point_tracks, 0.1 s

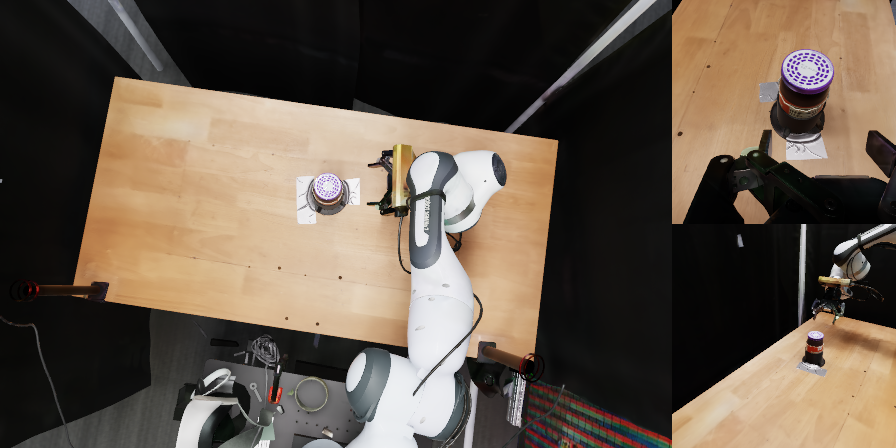R 79 -91 1447, -72 5 69, 3 -99 11, 88. Camera 1582, 0 -11 -99
0: (409.8, 180.4, 1.364)
1: (368.6, 208.1, 1.441)
2: (369.7, 163.3, 1.452)

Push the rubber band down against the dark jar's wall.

0: (409.7, 181.6, 1.361)
1: (368.5, 209.3, 1.439)
2: (369.6, 164.5, 1.450)
